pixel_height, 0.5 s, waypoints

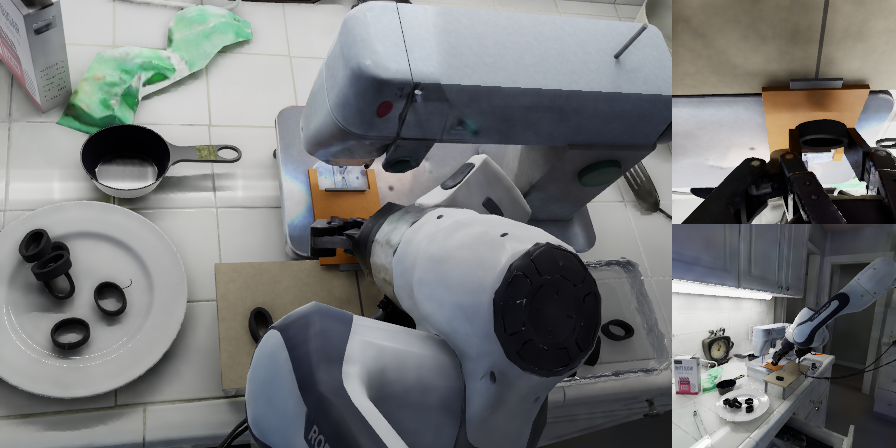R 173 600 302, -7 84 54, -99 0 -13, 38. Camera 709, 22 87 44, 97 -25 0

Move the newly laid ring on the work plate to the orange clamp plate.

R354225103498499500462
